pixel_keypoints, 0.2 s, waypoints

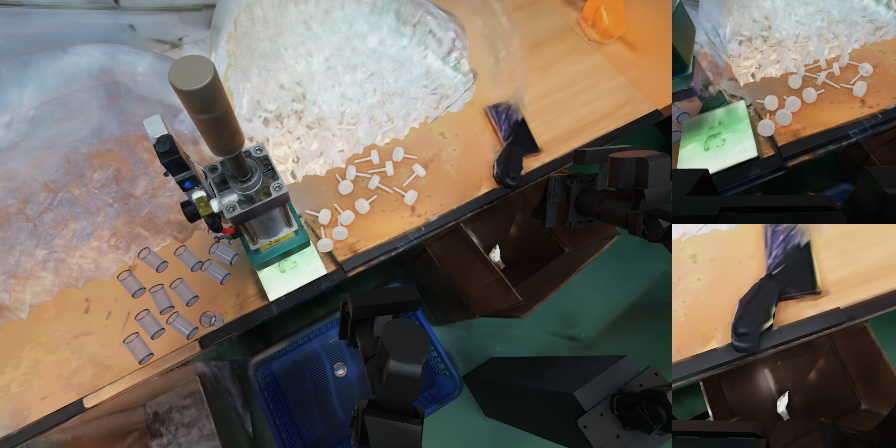R 456 -21 725, -9 -26 96, 99 -9 7, 74. L 40 140 612, -18 -59 78, 98 -9 16, 44. Camera 716, 0 -36 -93

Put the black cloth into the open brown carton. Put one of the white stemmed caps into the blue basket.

R767471448699465465742464458 L532660538534587549499587542
